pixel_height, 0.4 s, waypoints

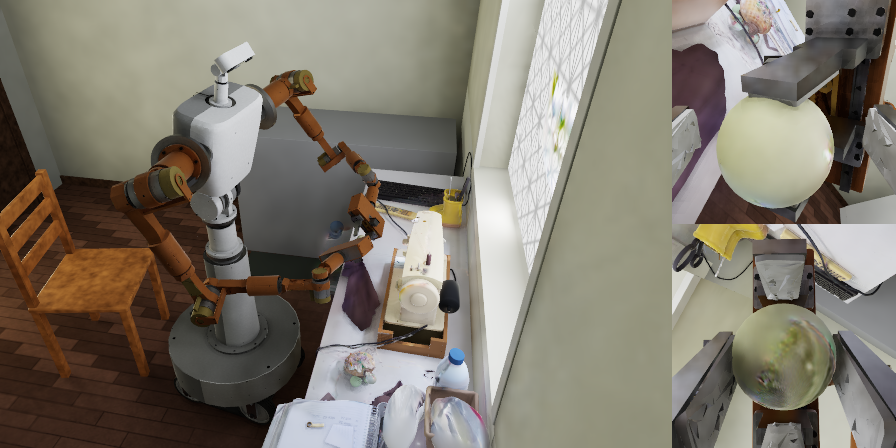R 82 996 1358, 46 21 86, -79 54 29, 30. L 87 996 1366, -21 20 -96, -58 -81 -5, 56. Camera 1163, 0 56 83, 100 0 0

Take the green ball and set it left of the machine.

R360241166499500501489 L362239166500500501466
